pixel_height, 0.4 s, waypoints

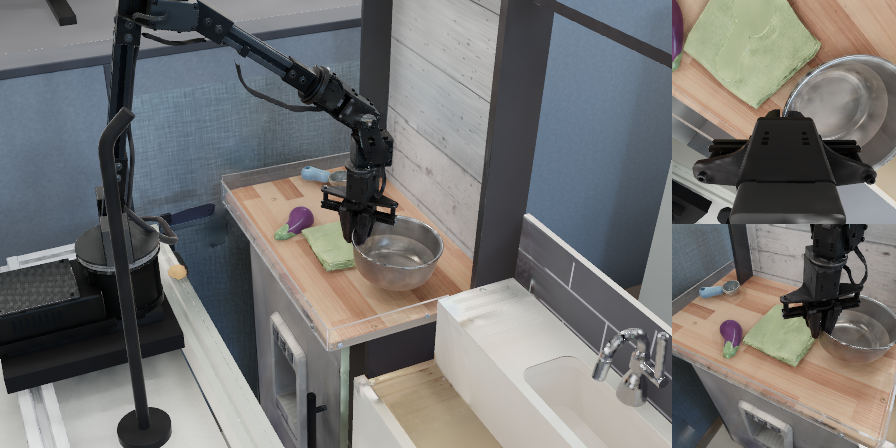R 30 590 927, -2 100 -1, 92 2 -39, 6. Camera 658, 0 53 85, 100 -1 0

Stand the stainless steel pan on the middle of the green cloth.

R360227074500501498494
